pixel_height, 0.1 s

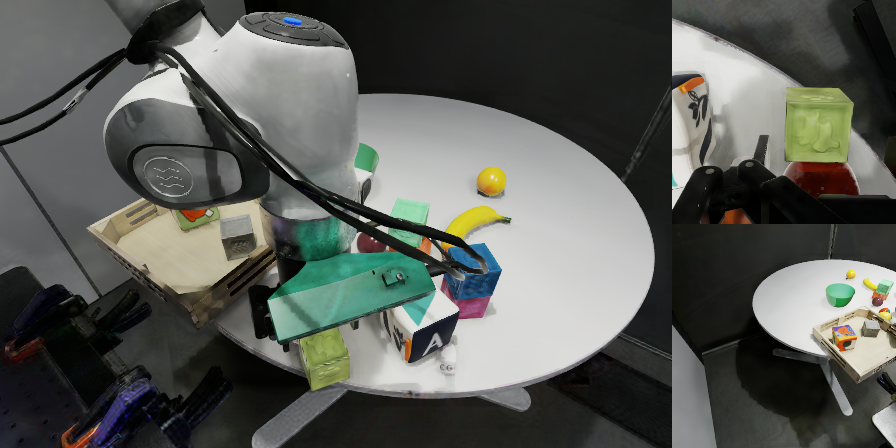R -31 406 269, -1 100 -1, -94 -1 -34, 84. Camera 487, -2 65 76, 100 3 0

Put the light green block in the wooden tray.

R323334081501500499499
